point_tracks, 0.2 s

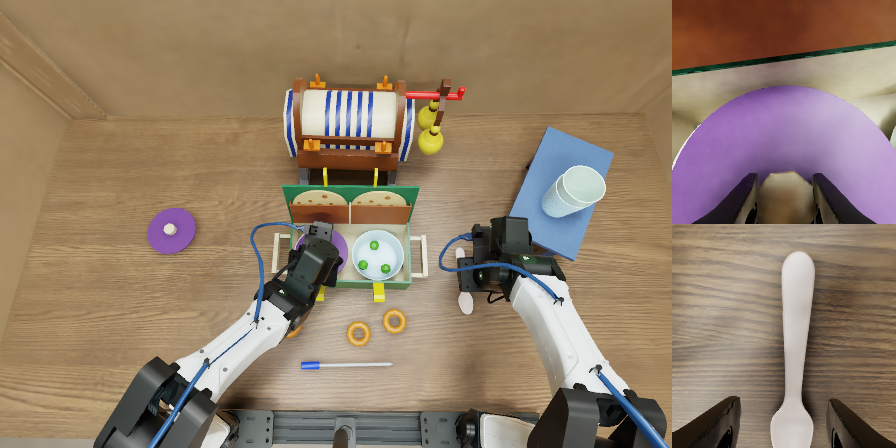R 292 112 798, 0 17 99, 100 -2 0, 41. L -34 61 822, 15 -35 92, 98 16 -10, 27. Camera 869, -3 -33 -94
0: (493.1, 273.6, 0.680)
1: (455.7, 275.8, 0.798)
2: (483.9, 275.1, 0.798)
10: (309.0, 277.1, 0.711)
11: (331.0, 252.9, 0.820)
12: (310.8, 249.4, 0.824)

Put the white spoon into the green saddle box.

0: (493.1, 274.7, 0.678)
1: (457.3, 276.3, 0.798)
2: (485.1, 275.9, 0.796)
10: (309.0, 277.2, 0.711)
11: (325.2, 251.9, 0.821)
12: (316.5, 250.4, 0.823)
